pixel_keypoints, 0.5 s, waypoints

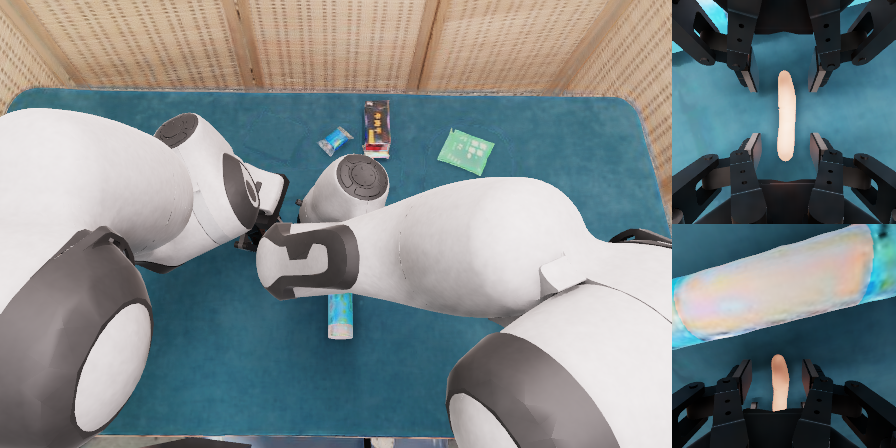R -62 29 897, -29 27 92, -26 90 -35, 45. L -125 16 905, 27 43 86, -26 90 -36, 45. Camera 872, 1 -36 -93

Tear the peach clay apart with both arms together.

R485498497470515489467532506 L408469496433521504437504488
